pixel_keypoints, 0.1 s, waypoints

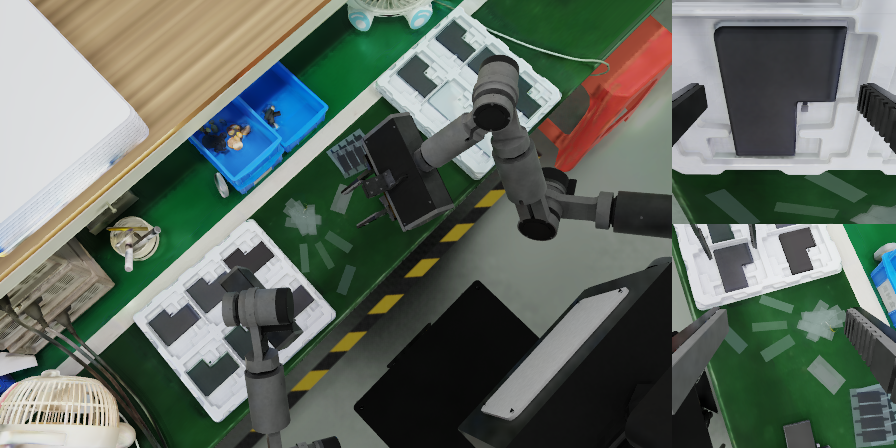R 34 -30 954, -54 37 75, -40 -90 15, 56. L -115 167 1139, 13 13 98, -67 -72 18, 72. Camera 1187, 0 -25 -97

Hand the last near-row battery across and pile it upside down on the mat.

R565423511527500502509446502 L429625508430601507457648508
